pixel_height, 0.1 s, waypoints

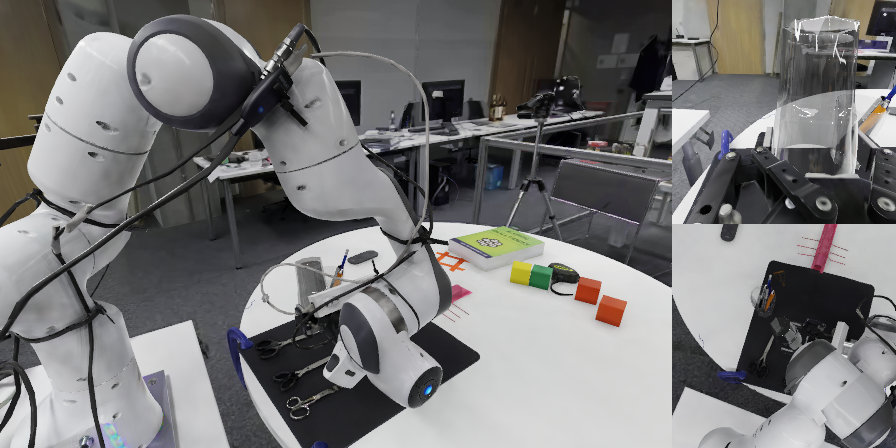R -62 453 692, -51 12 85, 85 -1 52, 76. Camera 579, -1 37 93, 100 3 0

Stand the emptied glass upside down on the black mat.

R324315079487469489460
